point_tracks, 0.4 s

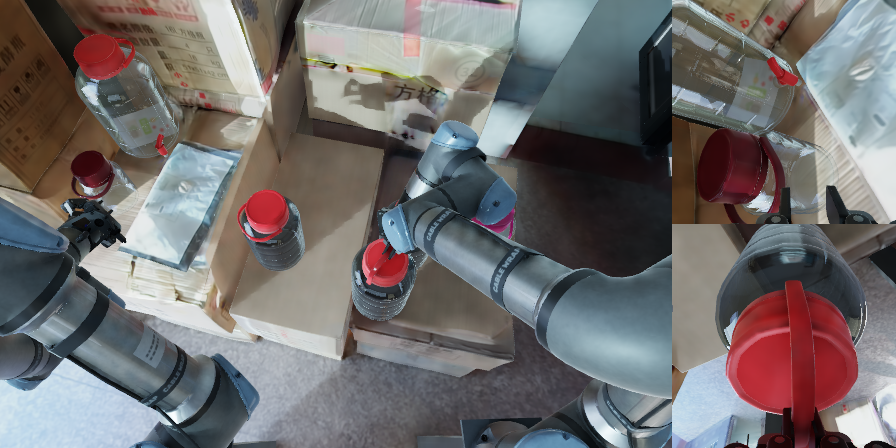R 121 62 979, -31 71 63, 75 59 -30, 13. L -562 -36 1054, -9 -44 89, 55 72 41, 28. Camera 1832, -2 -43 -90
0: (412.7, 212.7, 0.904)
1: (384.2, 247.4, 0.984)
2: (395.7, 256.4, 0.974)
10: (81.6, 232.1, 0.947)
11: (110.6, 216.4, 1.064)
12: (95.3, 201.8, 1.044)

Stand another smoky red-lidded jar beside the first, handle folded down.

0: (354.4, 201.2, 0.921)
1: (333.7, 238.5, 0.998)
2: (340.6, 243.7, 0.992)
10: (81.6, 232.0, 0.947)
11: (110.7, 216.4, 1.064)
12: (95.2, 201.7, 1.044)
